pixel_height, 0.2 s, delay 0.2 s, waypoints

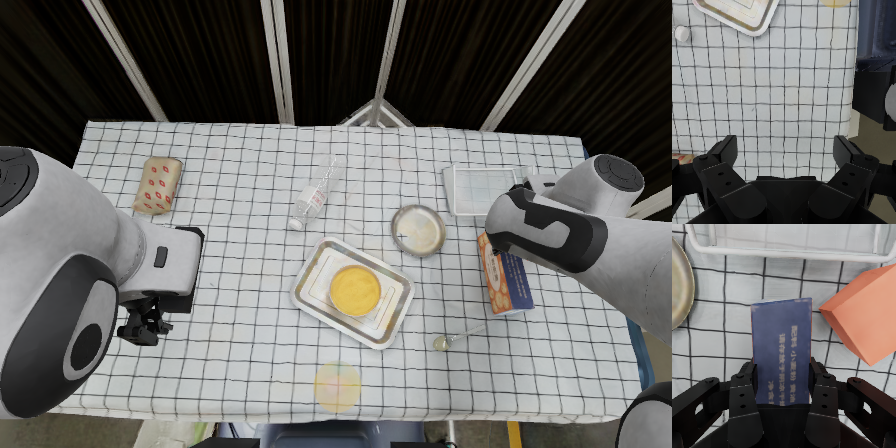R 411 757 263, 0 100 0, 100 0 5, 40. L -215 538 111, 0 100 0, -3 0 -100, 85. Camera 843, 4 92 39, 100 -4 0

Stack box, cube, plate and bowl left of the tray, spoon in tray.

R509250087500500501460
